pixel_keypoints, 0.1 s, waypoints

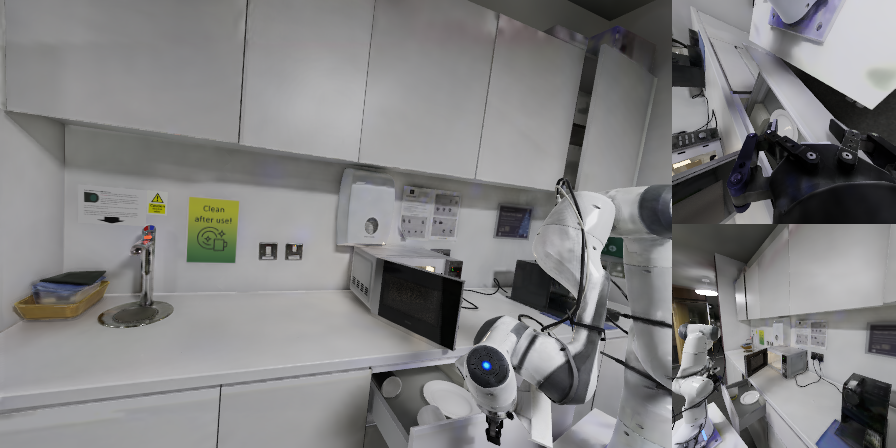R 413 486 690, 42 68 60, -39 73 -55, 88. Camera 480, 10 -99 -9

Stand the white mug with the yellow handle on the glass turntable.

R655737521662740503653801505
